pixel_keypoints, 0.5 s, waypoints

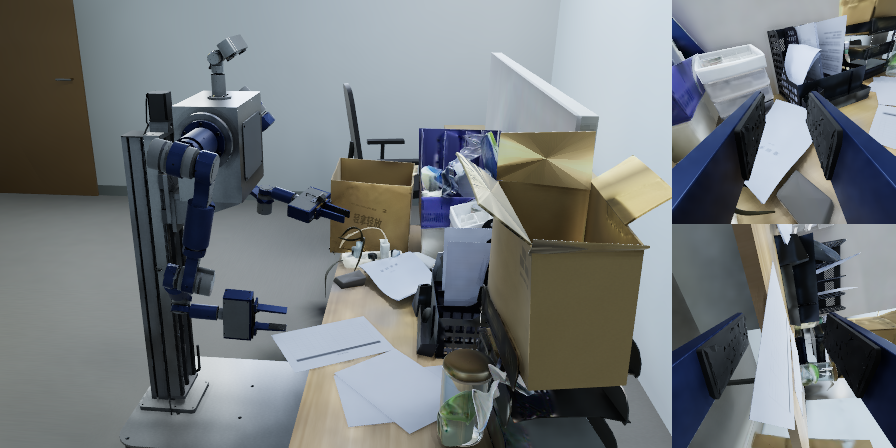R -159 281 1875, 100 9 0, 8 -85 -52, 58. L 25 -27 2110, 89 30 -35, -46 45 -77, 31. Camera 940, 0 -94 -34

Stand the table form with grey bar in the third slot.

R434643502473661500475636504 L476473499504493501510484497
